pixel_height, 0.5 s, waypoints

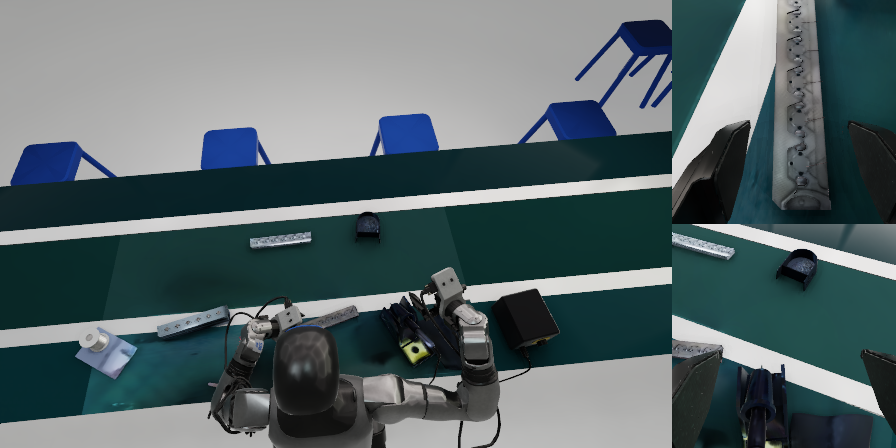R 203 889 350, -38 57 73, 89 2 46, 82. L -110 1118 324, 72 64 26, 34 -1 -94, 59. Camera 1153, -1 86 51, 100 2 0

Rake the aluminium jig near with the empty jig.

L307327015499500500499
